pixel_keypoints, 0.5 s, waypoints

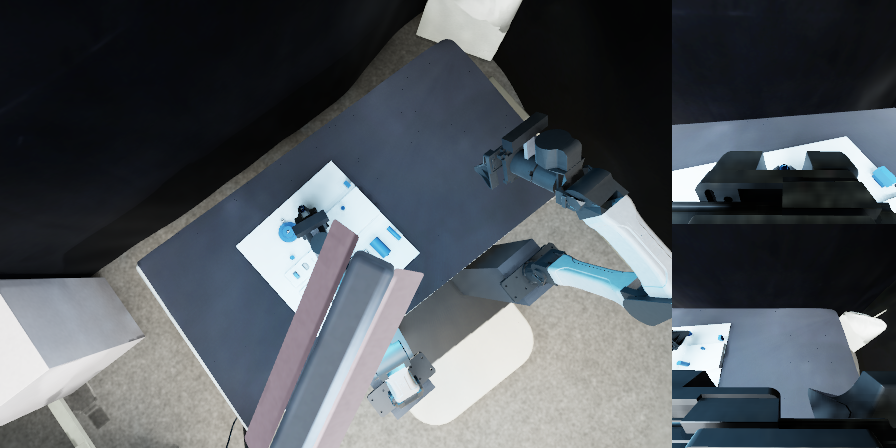R 372 -151 871, -44 -49 75, 80 -60 8, 74. L -97 -39 1053, -48 -79 38, 86 -50 7, 12. Camera 1075, 0 -13 -99

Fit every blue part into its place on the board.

R696437501639423501668389501 L486530507469478507464483508
